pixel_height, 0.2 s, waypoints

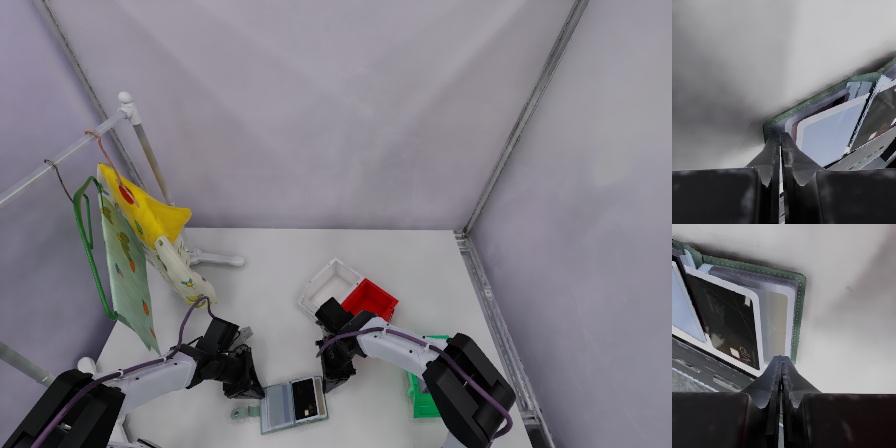R -1 847 241, -38 92 -10, 89 40 21, 0. L -167 878 235, 54 84 10, 82 -54 17, 0. Camera 893, 2 73 68, 100 -3 0

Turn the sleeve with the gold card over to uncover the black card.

R315390048500502494500 L259392013499500502500
